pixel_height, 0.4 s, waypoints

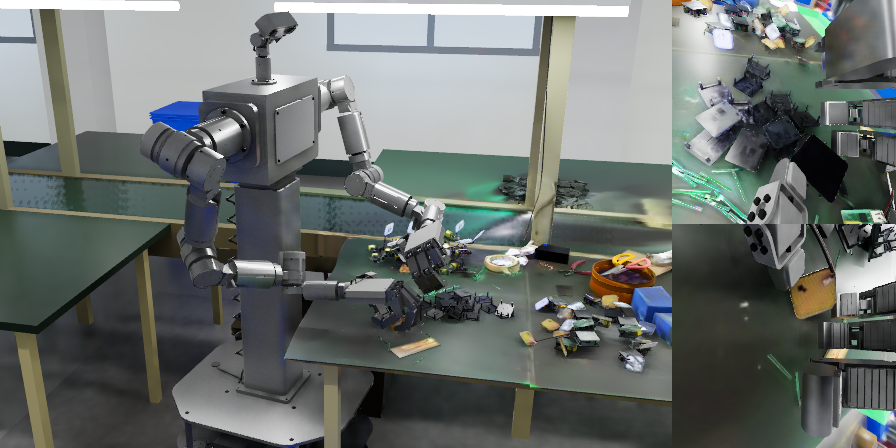R 156 847 1587, 37 93 4, -63 22 75, 30, tips -58 -69 135, -69 -116 136, -36 -112 119, -6 -90 64. L 257 791 1702, 32 94 -7, 13 -12 -98, 34, tips -56 85 126, -63 133 123, -33 138 122, -11 105 33. Base. Camera 867, 0 34 94, 100 0 0

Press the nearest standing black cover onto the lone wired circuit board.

R397323020499500500499t500500500i500501500m500501499r500500500 L420283088478471528498t500499501i500500500m500500500r500500500 B500500501
